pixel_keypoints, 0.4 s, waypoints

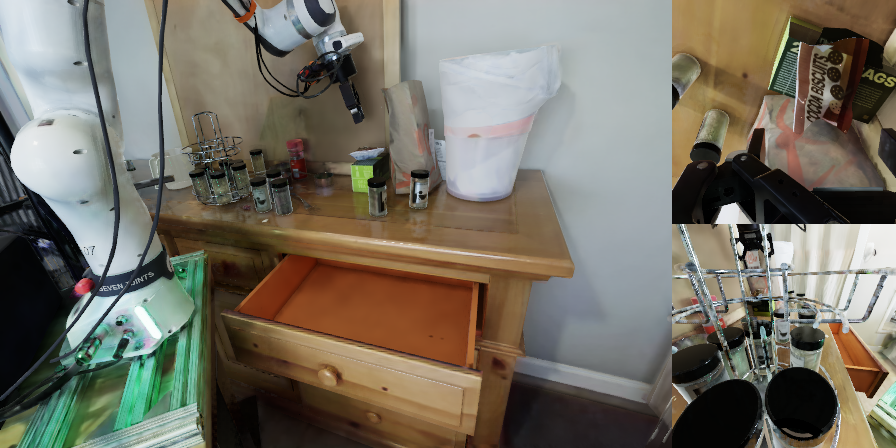R 67 -286 903, 39 87 31, 14 -39 91, 82. Camera 357, -10 -89 -45

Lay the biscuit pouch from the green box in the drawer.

R521334554536399555536389550
